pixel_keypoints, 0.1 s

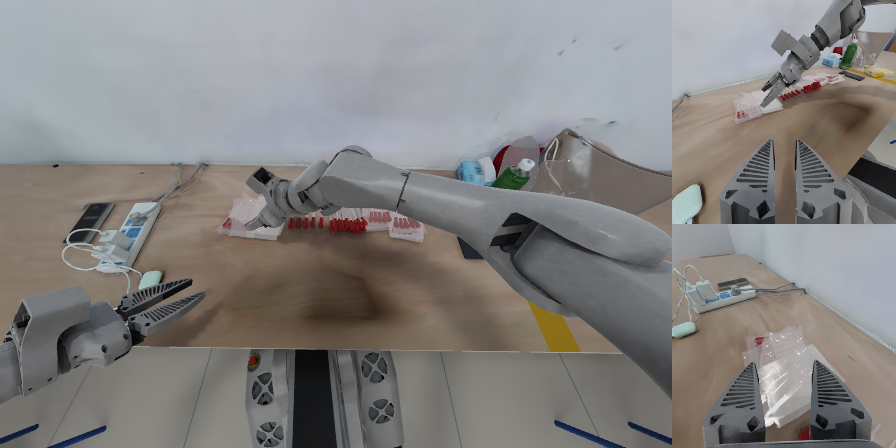R -230 -29 646, -61 11 78, 48 -74 48, 100. L -309 142 459, 47 -19 86, 81 48 -34, 39. Base. Camera 566, -2 -55 -83

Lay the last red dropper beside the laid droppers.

R439476492408510488436463496 L280649500365613497347587502 B500500500
